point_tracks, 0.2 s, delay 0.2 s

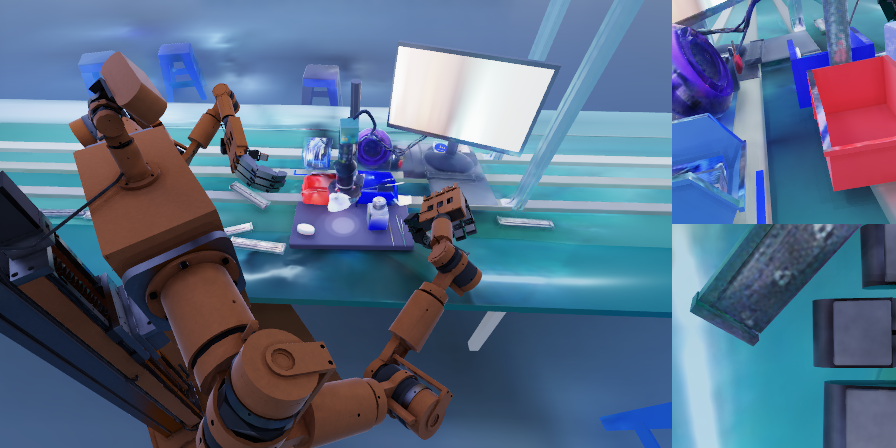R 332 56 1045, 34 89 30, -88 41 -22, 26, tips -134 -52 132, -143 -101 124, -99 -111 121, -78 -137 109. L -247 -236 1249, 75 -14 65, 66 28 -70, 121, tips -131 38 143, -217 178 106, -191 209 105, -162 233 93. Camera 845, 0 -69 -72
0: (434.1, 206.9, 1.008)
1: (449.7, 239.0, 1.050)
2: (437.6, 245.3, 1.040)
3: (-0.134, -0.052, 0.132)
4: (-0.143, -0.101, 0.124)
5: (-0.099, -0.111, 0.121)
6: (-0.078, -0.137, 0.109)
10: (238.8, 160.6, 1.171)
11: (279.5, 163.0, 1.200)
12: (259.6, 157.2, 1.299)
13: (-0.131, 0.038, 0.143)
14: (-0.217, 0.178, 0.106)
15: (-0.191, 0.209, 0.105)
16: (-0.162, 0.233, 0.093)

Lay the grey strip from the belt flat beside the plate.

0: (426.9, 215.1, 0.978)
1: (440.8, 252.4, 1.003)
2: (426.7, 256.1, 0.998)
4: (-0.143, -0.101, 0.125)
10: (238.8, 160.6, 1.171)
11: (279.5, 163.0, 1.200)
12: (259.5, 157.2, 1.299)
13: (-0.131, 0.037, 0.143)
15: (-0.191, 0.208, 0.106)
16: (-0.161, 0.233, 0.093)
